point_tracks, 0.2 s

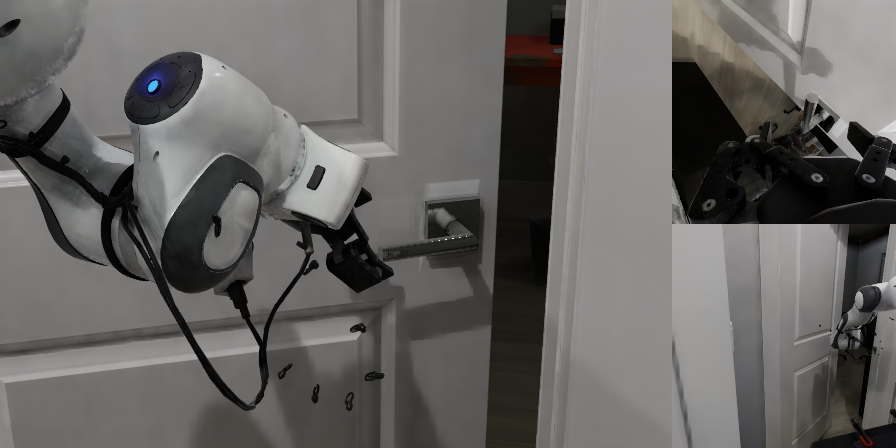R 40 15 984, 50 35 79, -22 -83 50, 84. Camera 659, 0 -94 -34
0: (314.8, 195.3, 0.888)
1: (387.2, 281.7, 0.957)
2: (362.9, 197.0, 1.010)

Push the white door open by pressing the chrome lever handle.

done
